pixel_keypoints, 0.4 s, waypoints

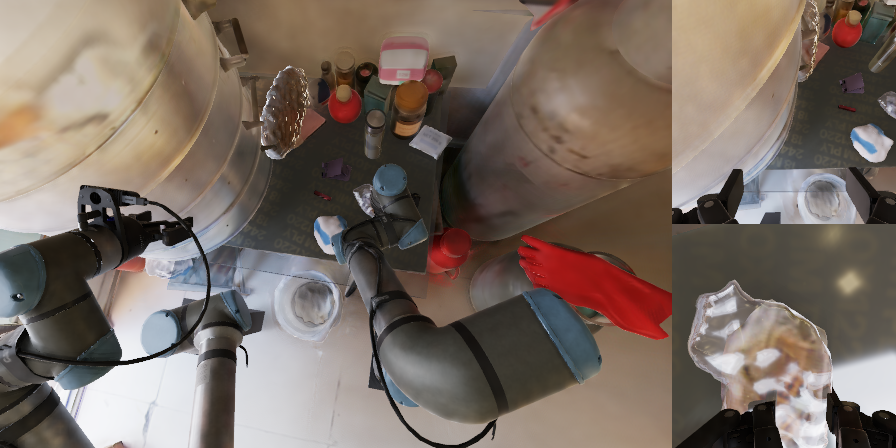R 145 -38 1049, 8 23 97, -38 91 -18, 40. L -338 -12 668, 15 -28 95, 98 14 -12, 88. Camera 1573, -8 -23 -97

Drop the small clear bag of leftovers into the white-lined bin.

R541463414539482418537491422
